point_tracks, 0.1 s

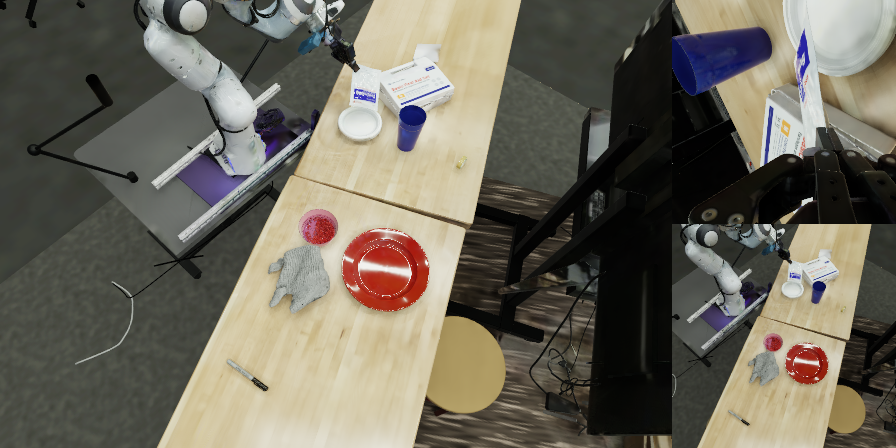R 65 -524 1422, 63 66 42, -41 -18 89, 1. Camera 1190, 0 -45 -89
0: (332.9, 37.9, 1.372)
1: (356.9, 67.5, 1.413)
2: (354.0, 68.5, 1.432)

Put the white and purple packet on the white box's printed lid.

0: (346.7, 25.0, 1.346)
1: (375.8, 49.8, 1.381)
2: (372.4, 52.4, 1.399)
